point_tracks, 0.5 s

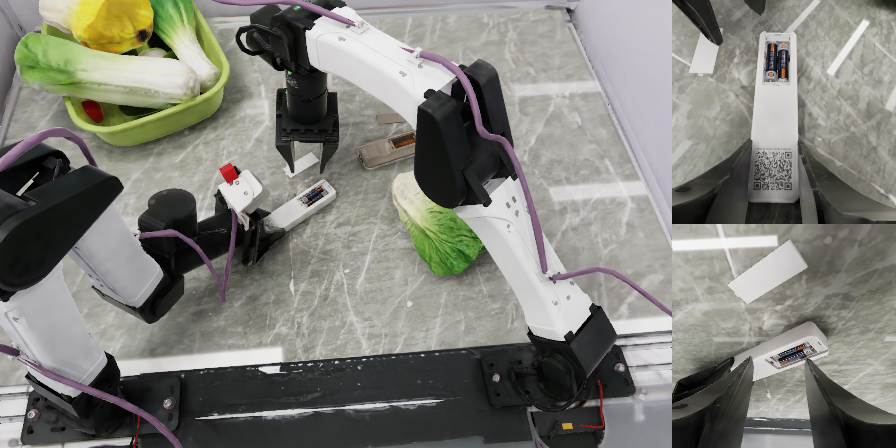R -46 -101 804, -4 45 89, 100 0 5, 44. L -100 -2 793, 74 -38 55, 63 68 -38, 35. Camera 715, 0 -49 -87
0: (306.4, 112.4, 0.697)
1: (287.2, 160.8, 0.803)
2: (326.9, 161.1, 0.806)
10: (205.9, 254.0, 0.726)
11: (283.3, 234.4, 0.782)
12: (263.0, 210.9, 0.803)

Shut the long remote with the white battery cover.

0: (303.3, 98.3, 0.735)
1: (294.2, 134.8, 0.852)
2: (315.8, 160.5, 0.829)
10: (205.6, 254.3, 0.726)
11: (280.1, 232.1, 0.786)
12: (265.3, 215.1, 0.801)
